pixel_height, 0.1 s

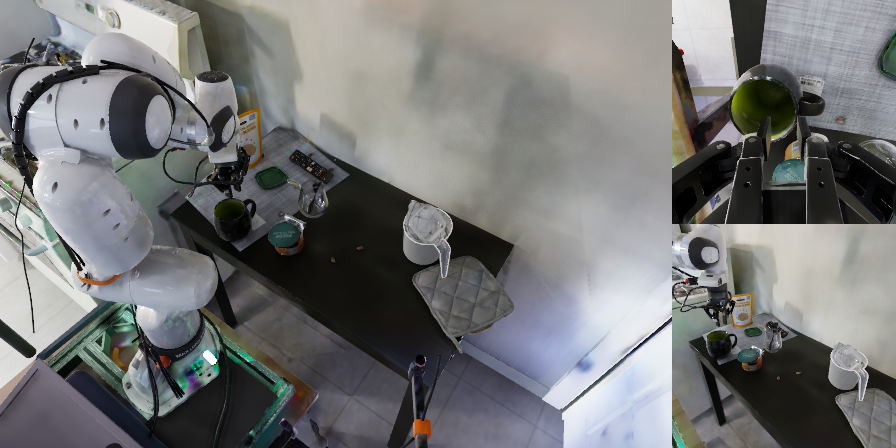R -278 917 860, -3 100 -4, 59 5 80, 25. Camera 1080, 0 78 63, 100 0 0

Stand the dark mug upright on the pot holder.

R228202144505502496500
